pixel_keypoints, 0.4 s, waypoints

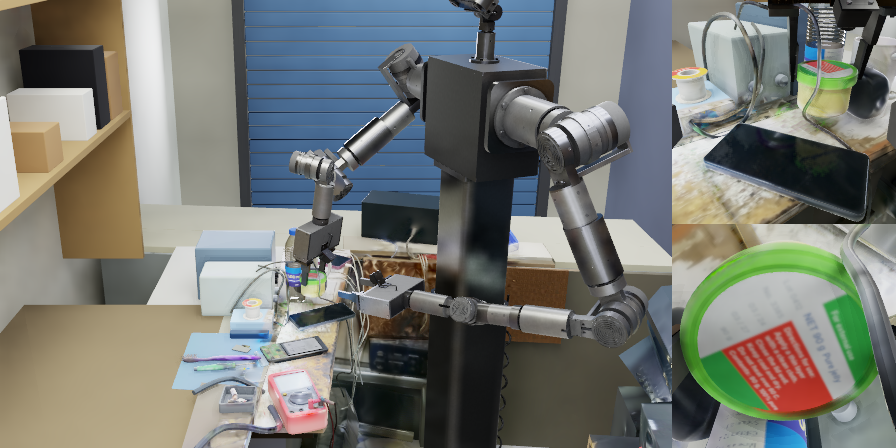R -60 135 2075, -13 89 43, -55 29 -78, 70. L 44 156 1927, -78 -11 62, 62 -29 73, 80. Camera 927, 0 -94 -34

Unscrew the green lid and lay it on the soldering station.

R483516500486569498468585502 L558608500531584501506604501
